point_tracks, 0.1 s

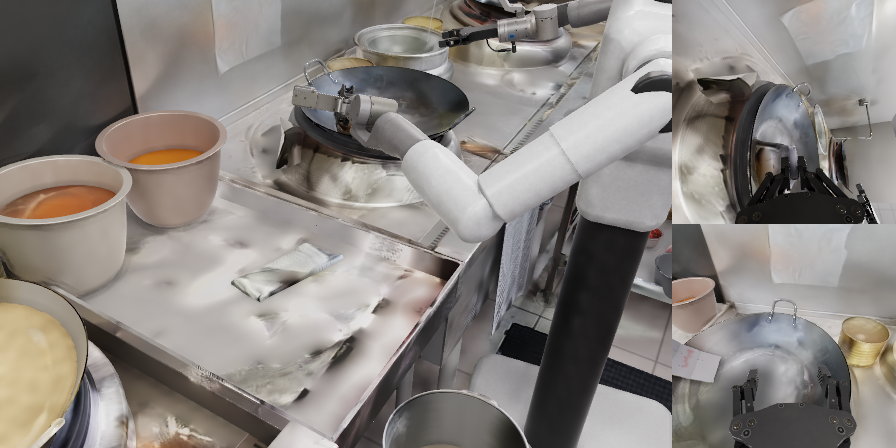R 287 -489 1654, -94 7 33, 25 -53 81, 70. L 3 -274 1419, -28 -26 93, 19 -96 -21, 9. Camera 875, 0 -83 -56
0: (491.0, 31.4, 1.614)
1: (442.8, 44.1, 1.617)
2: (446.4, 34.3, 1.690)
10: (353.4, 107.9, 1.308)
11: (338.7, 96.9, 1.416)
12: (336.2, 109.8, 1.422)

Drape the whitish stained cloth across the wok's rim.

0: (491.0, 31.4, 1.614)
1: (442.7, 44.2, 1.617)
2: (446.4, 34.2, 1.690)
10: (352.7, 116.4, 1.303)
11: (337.3, 107.2, 1.413)
12: (335.9, 116.1, 1.417)
